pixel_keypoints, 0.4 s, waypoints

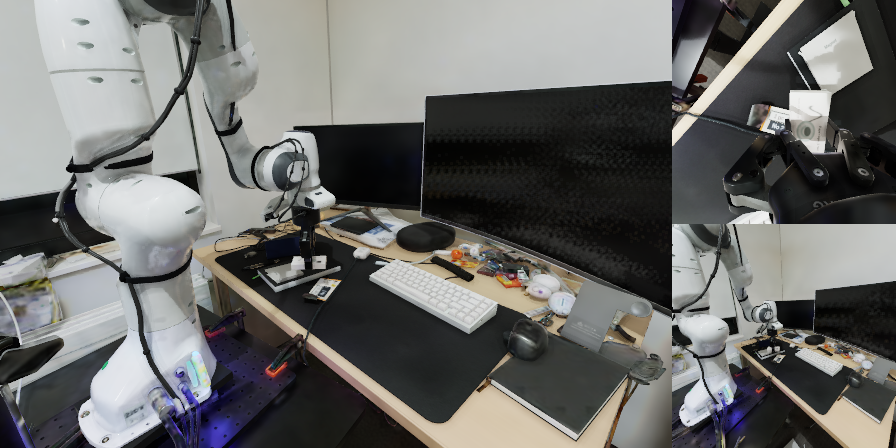R -73 102 921, 4 93 35, 3 -35 93, 49. Camera 489, -4 -94 -33

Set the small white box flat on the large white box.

R446489570454553575446542555
